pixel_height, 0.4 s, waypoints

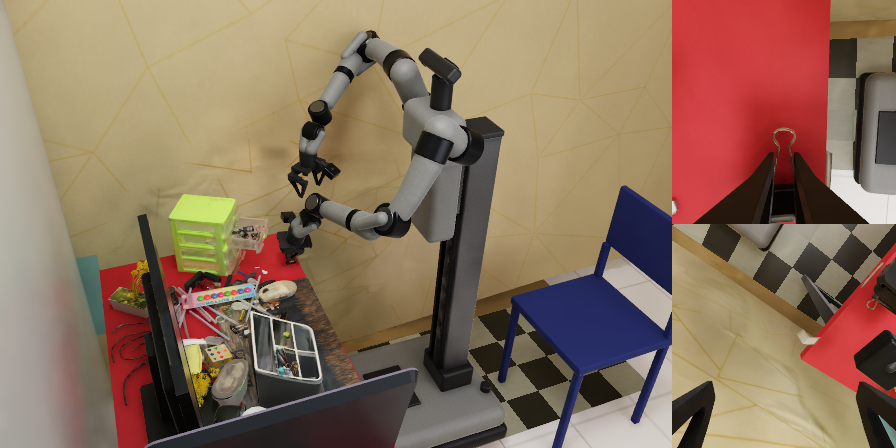R -85 1099 1808, 1 100 -1, -58 0 -82, 89. L -149 1276 1684, -24 93 26, 93 15 33, 12. Camera 1289, 0 56 83, 100 0 0

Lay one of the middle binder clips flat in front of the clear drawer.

R309188191500500500500 L288256013500499502494
